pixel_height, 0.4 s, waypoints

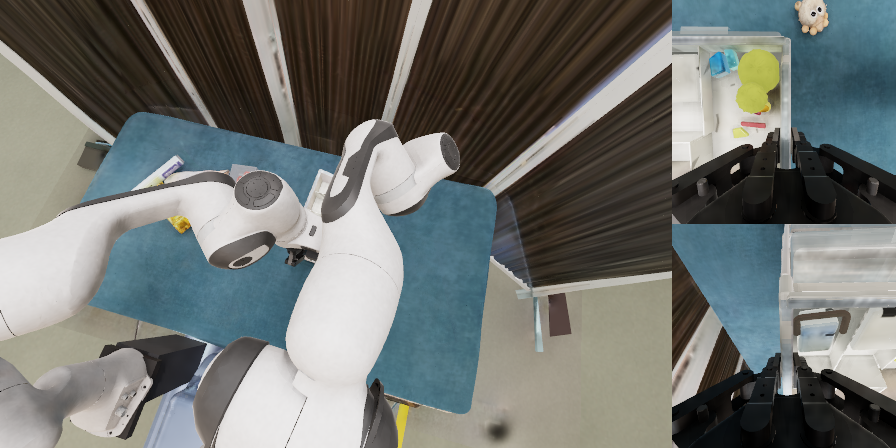R 26 731 339, -55 81 19, -33 0 -94, 11. L -74 725 157, 13 99 -6, -35 -1 -94, 11. Camera 956, 0 96 29, 100 0 0

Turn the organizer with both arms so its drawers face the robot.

R362185232500553500489 L297227239500552500489
